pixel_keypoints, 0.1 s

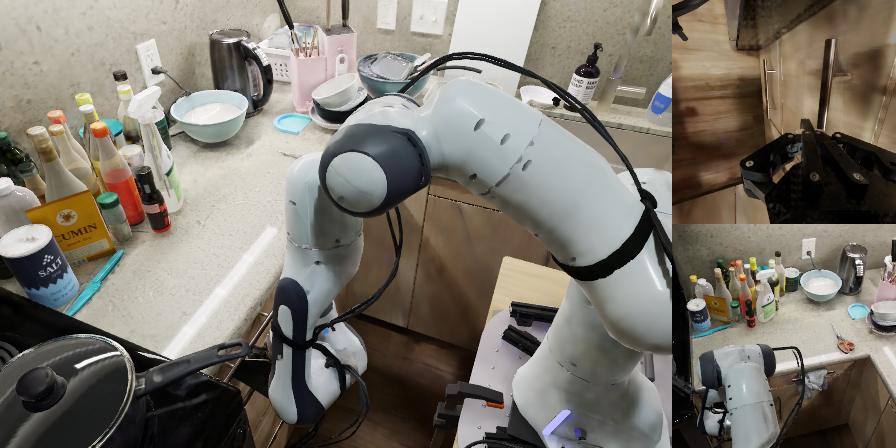R -147 341 982, -32 63 71, -86 -50 6, 0. Camera 674, 0 -76 -65

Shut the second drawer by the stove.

R453697483455744482430723487
